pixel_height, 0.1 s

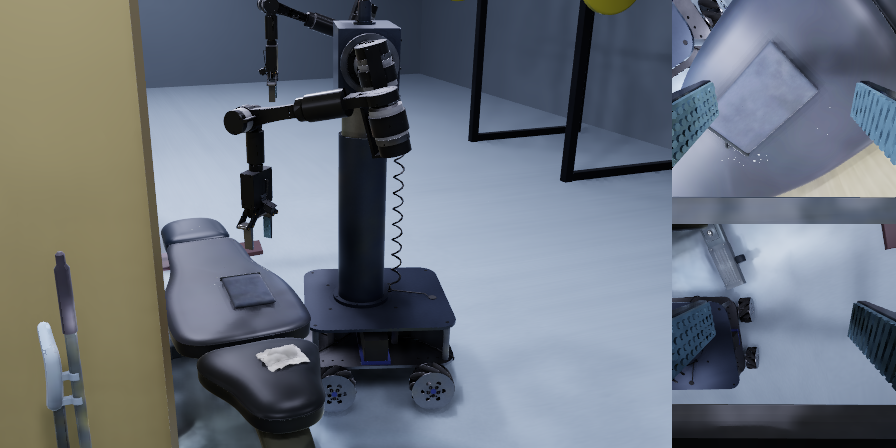R -240 483 2702, -1 100 -1, -2 1 100, 84. L -208 704 1775, 0 100 0, -44 0 -90, 84. Base. Camera 888, 0 34 94, 100 0 0

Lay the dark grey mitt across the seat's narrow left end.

R273100405500500500500 L258253152500458500500 B500500500
